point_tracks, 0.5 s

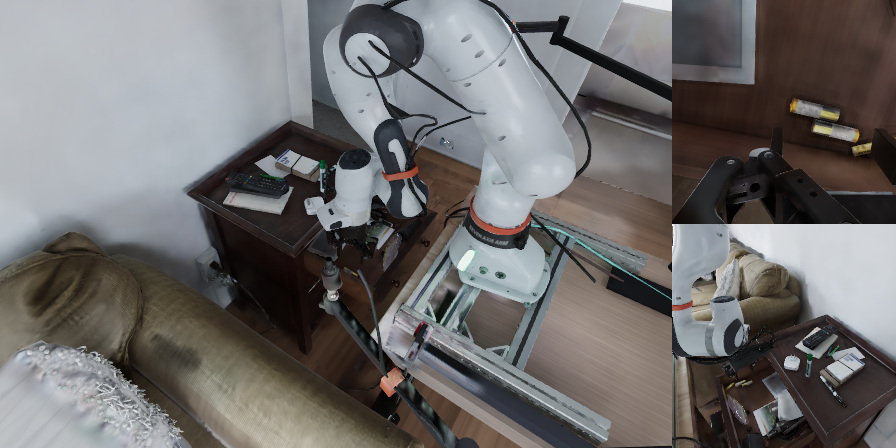R 43 92 1110, 0 68 73, 92 29 -28, 67. Camera 1090, 0 -69 -73
0: (352.2, 227.9, 1.023)
1: (337.0, 252.0, 1.122)
2: (365.5, 261.5, 1.098)

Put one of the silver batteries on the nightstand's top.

0: (352.3, 241.6, 1.061)
1: (337.4, 263.8, 1.160)
2: (365.0, 273.3, 1.137)
